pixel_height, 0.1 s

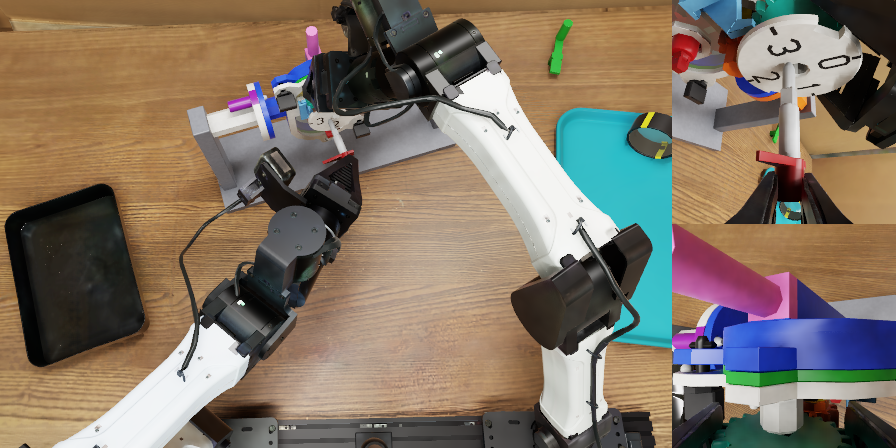R -26 641 408, -54 77 33, 84 46 28, 59. L -3 650 301, 36 26 90, 39 -91 11, 13. Camera 908, -2 94 33, 100 2 0

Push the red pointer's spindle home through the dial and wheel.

R328092265499499500488 L351169261500503499487
